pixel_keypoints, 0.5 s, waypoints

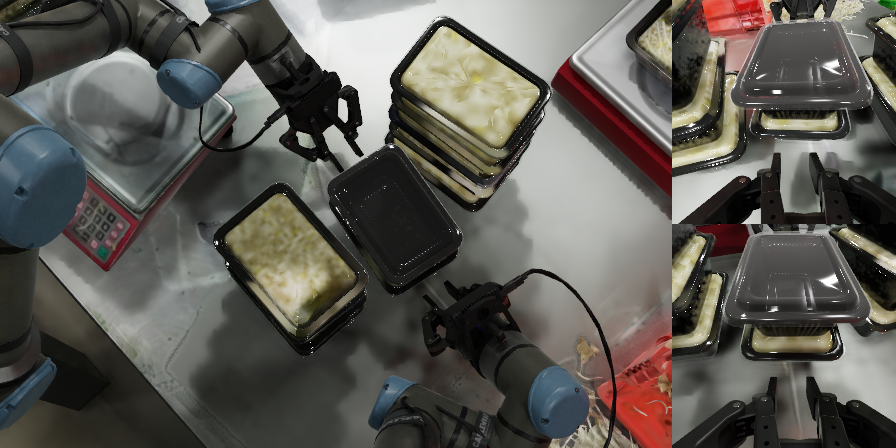R 153 106 1482, -38 -39 84, 84 -53 13, 33. L 16 -101 1533, 51 70 50, -78 62 -8, 33. Camera 1519, 0 -25 -97

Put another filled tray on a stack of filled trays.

R628636517 L483346506510450506537418506
